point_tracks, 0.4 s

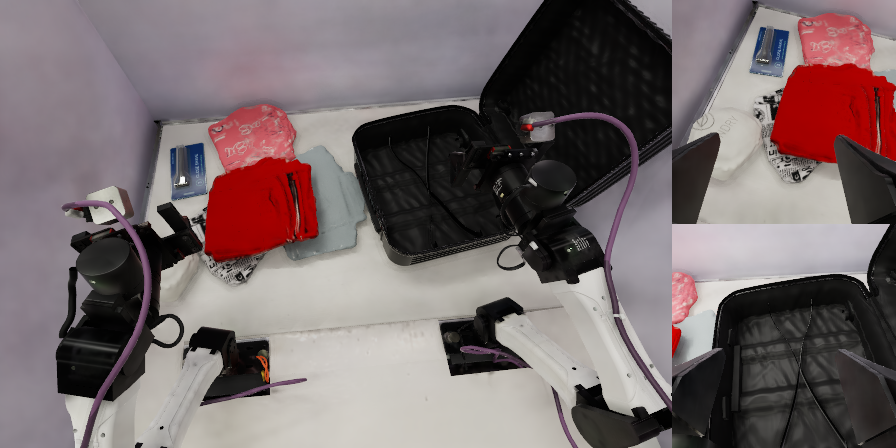R 271 -134 677, -17 -81 57, 98 -9 16, 95. L -309 9 608, -30 -68 67, 94 -35 7, 95. Camera 884, -2 -46 -89
0: (505.0, 202.6, 0.609)
1: (449.7, 155.8, 0.668)
2: (504.7, 152.6, 0.687)
10: (152.8, 285.0, 0.528)
11: (188.2, 217.9, 0.612)
12: (123.5, 241.1, 0.605)

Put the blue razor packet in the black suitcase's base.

0: (519.5, 200.8, 0.611)
1: (465.1, 153.7, 0.673)
2: (520.4, 152.4, 0.689)
10: (152.7, 271.9, 0.551)
11: (188.1, 211.0, 0.639)
12: (125.7, 232.9, 0.630)
